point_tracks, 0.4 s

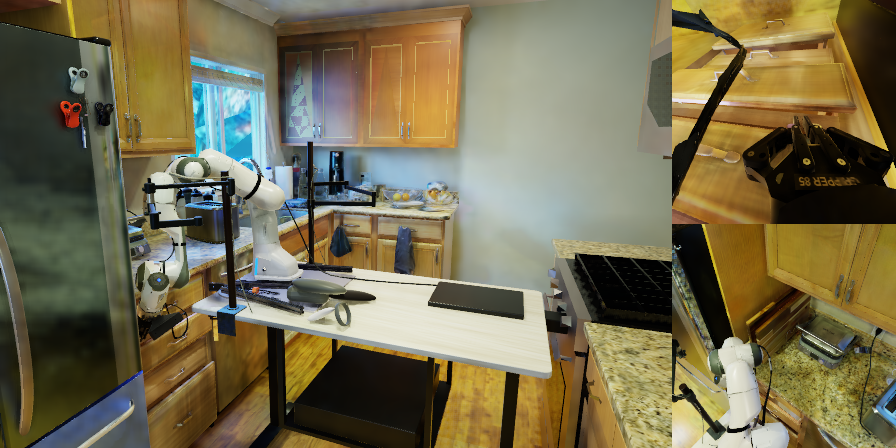R -747 435 1683, -42 71 57, -48 36 -80, 10. Camera 578, 0 -98 -20
0: (147.5, 318.9, 1.615)
1: (145.1, 334.9, 1.695)
2: (138.6, 339.3, 1.671)

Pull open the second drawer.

0: (150.9, 322.8, 1.605)
1: (151.8, 342.5, 1.678)
2: (145.7, 347.2, 1.653)
